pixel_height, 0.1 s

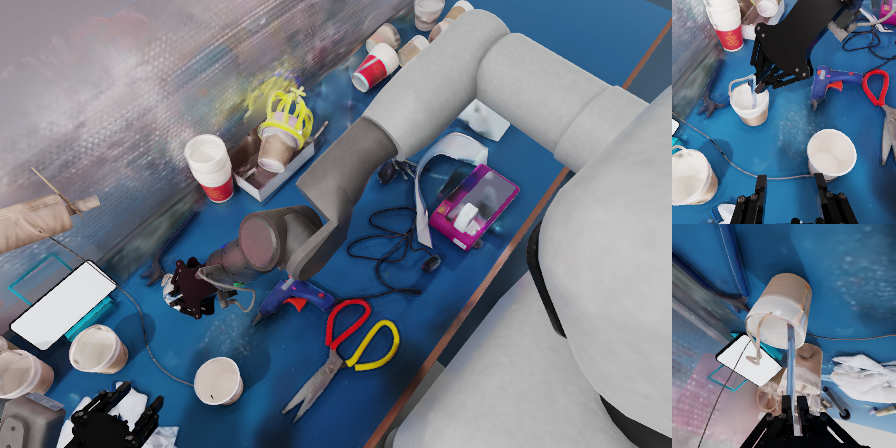R -241 633 223, -71 70 -4, 36 31 -88, 5. L -257 614 76, 30 57 76, 93 0 -36, 44. Camera 765, 1 87 49, 100 -1 0

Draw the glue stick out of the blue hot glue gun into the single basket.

R179301115500500499495 L138399151500500500501
